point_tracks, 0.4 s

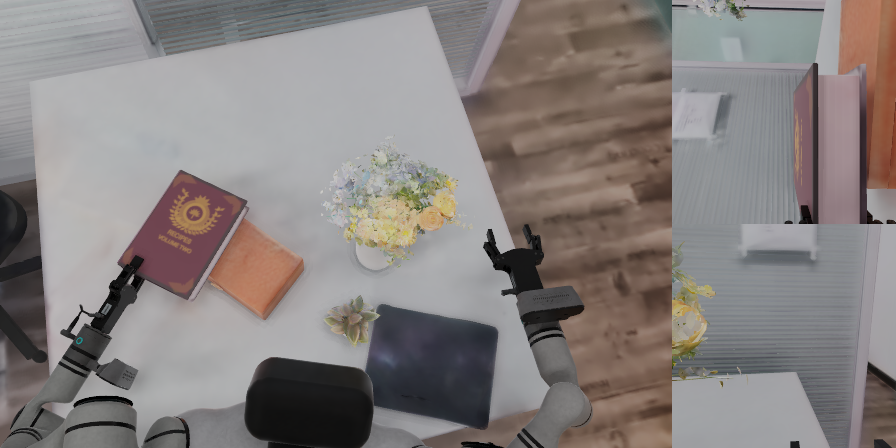R 322 22 1090, -13 -81 57, 99 -12 4, 64. L -380 85 1133, 44 -83 34, -2 37 93, 40. Camera 1234, 2 -35 -94
0: (529.8, 292.6, 1.021)
1: (487.3, 238.7, 1.088)
2: (531.7, 233.0, 1.092)
10: (103.2, 323.5, 1.092)
11: (143.2, 272.7, 1.161)
12: (134.2, 263.4, 1.105)

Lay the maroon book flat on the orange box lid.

10: (126.7, 323.8, 1.098)
11: (167.7, 272.8, 1.144)
12: (165.0, 270.0, 1.125)
